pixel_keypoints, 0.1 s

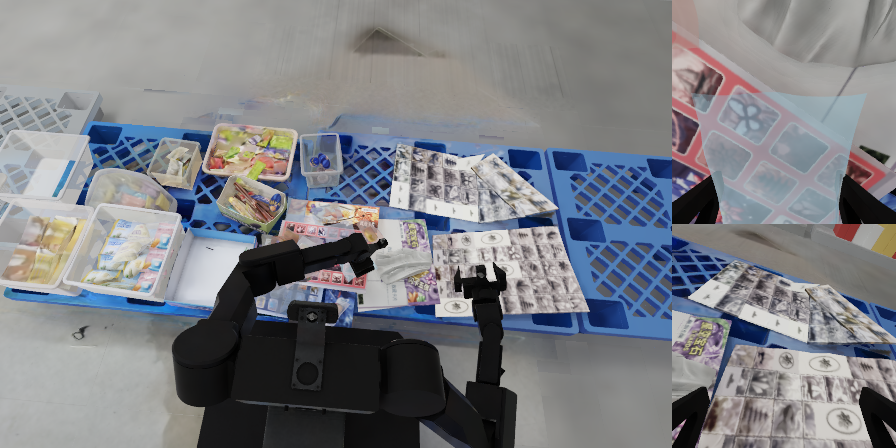R 433 135 1213, 8 -68 73, 96 -14 -24, 99. L 75 139 1355, 4 42 90, 44 81 -40, 71. Camera 1348, 2 -46 -89

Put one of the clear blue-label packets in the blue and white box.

R647612500620568499657562501 L523533471529568475518538473
